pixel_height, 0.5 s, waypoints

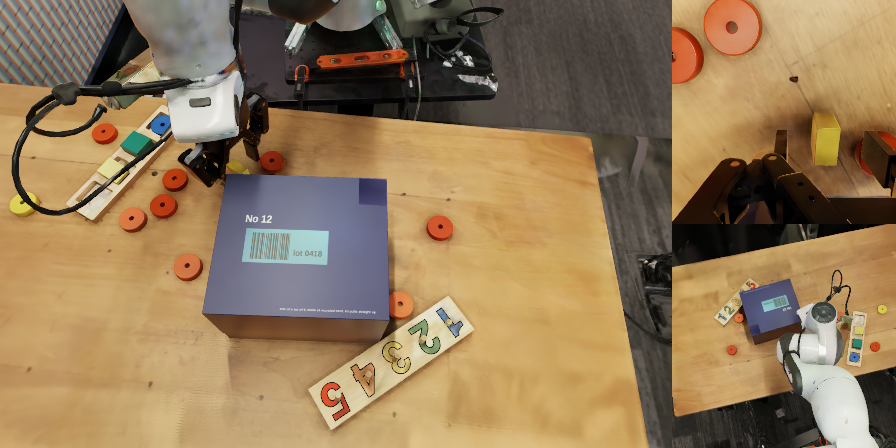R -140 527 353, 0 100 0, 60 0 80, 53. Camera 556, 0 89 45, 100 -1 0

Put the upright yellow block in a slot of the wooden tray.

R237169027500500500447
